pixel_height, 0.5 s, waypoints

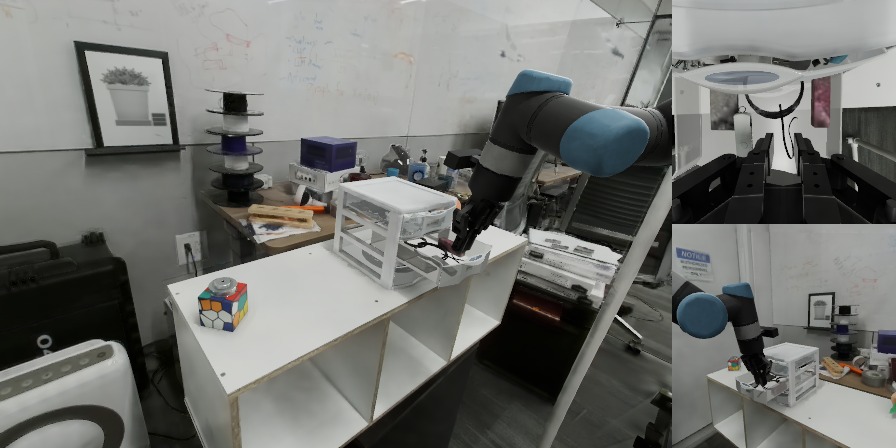R 266 258 569, -12 98 16, 80 0 60, 20. Camera 375, 3 39 92, 100 -7 0

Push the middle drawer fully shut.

R502224185541500532499
